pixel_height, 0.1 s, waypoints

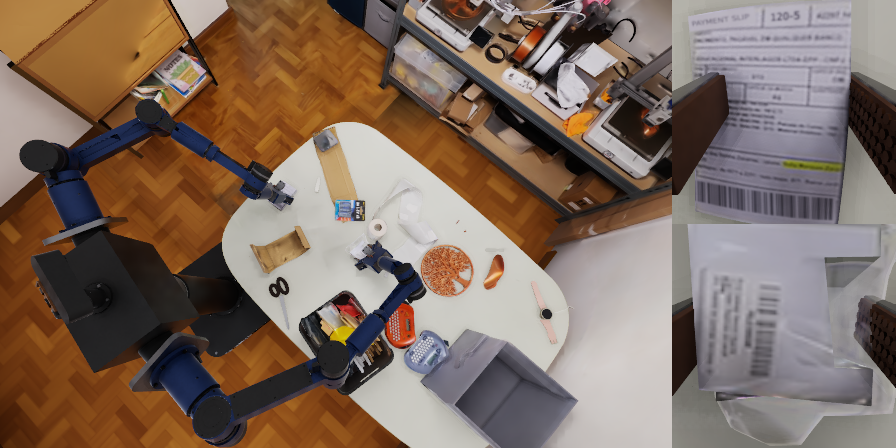R 109 1317 158, -30 91 28, 68 0 73, 67. L -211 1319 405, 20 94 27, 81 0 -58, 56. Camera 1341, 0 98 21, 100 0 0

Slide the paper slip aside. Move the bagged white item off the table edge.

R363253024500500500486 L274187023500486501499
